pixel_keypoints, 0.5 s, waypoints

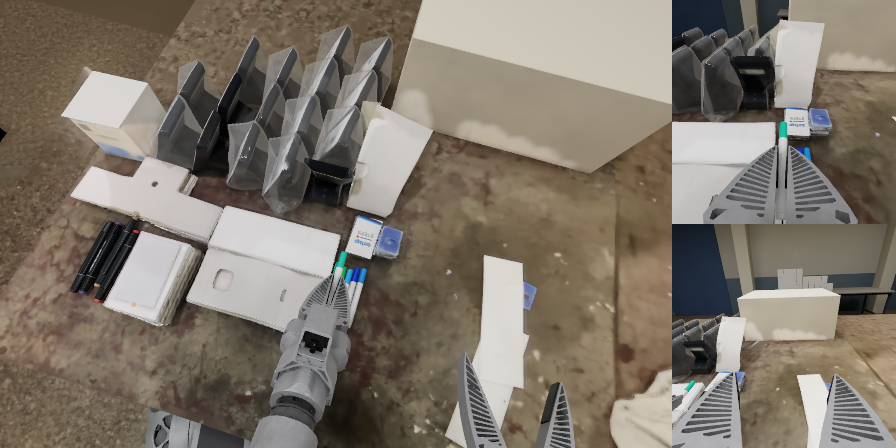R 235 206 454, 23 -71 67, 96 30 -1, 119. L -2 110 618, 20 -50 84, 96 28 -6, 10. Camera 710, 5 -34 -94

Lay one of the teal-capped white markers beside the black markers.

R685875500624704500722750500 L378636459419567466408562466
